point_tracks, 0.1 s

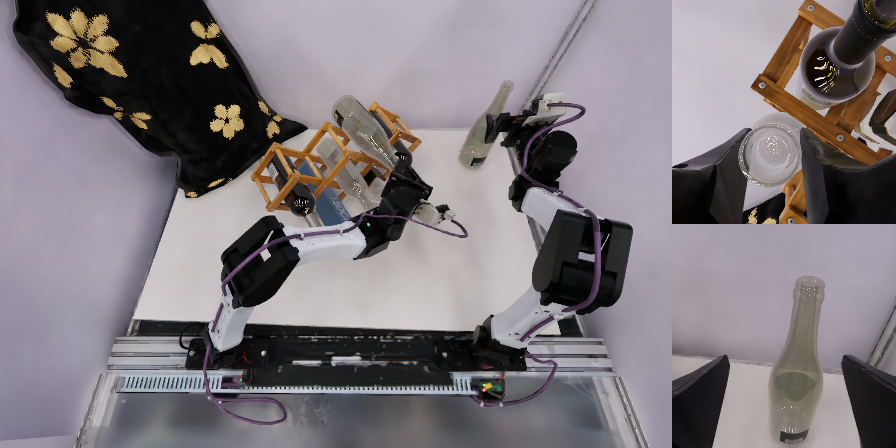R 426 -270 795, -8 -93 35, 99 -10 -4, 85. L 160 -136 801, 42 -71 56, -17 55 82, 33. Camera 854, -3 -49 -87
0: (522.1, 156.3, 0.753)
1: (486.8, 117.0, 0.797)
2: (530.1, 112.1, 0.793)
10: (384.4, 201.8, 0.733)
11: (396.9, 176.2, 0.822)
12: (404.0, 161.7, 0.779)

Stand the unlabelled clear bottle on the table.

0: (511.2, 176.0, 0.758)
1: (470.1, 142.1, 0.812)
2: (509.7, 135.3, 0.818)
10: (386.9, 186.0, 0.666)
11: (402.1, 158.8, 0.749)
12: (404.5, 151.9, 0.734)
